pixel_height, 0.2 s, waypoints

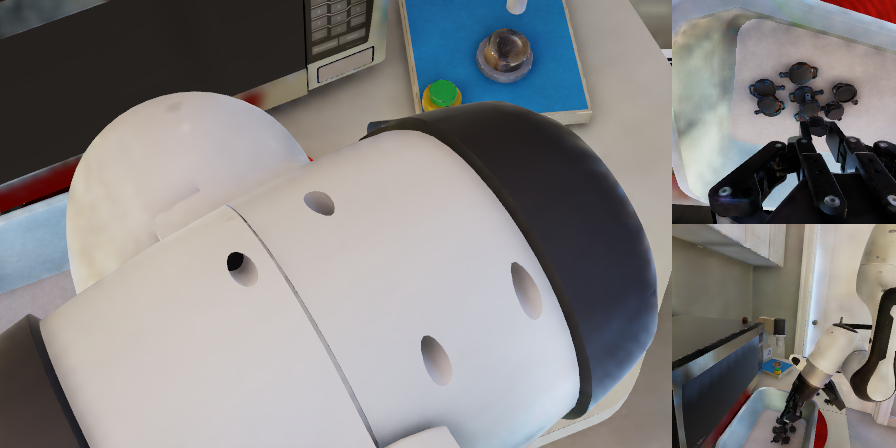R -176 893 378, -25 90 36, -82 0 -57, 22. Camera 954, 0 88 47, 100 0 0

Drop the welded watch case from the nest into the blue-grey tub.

R131321063503502502490
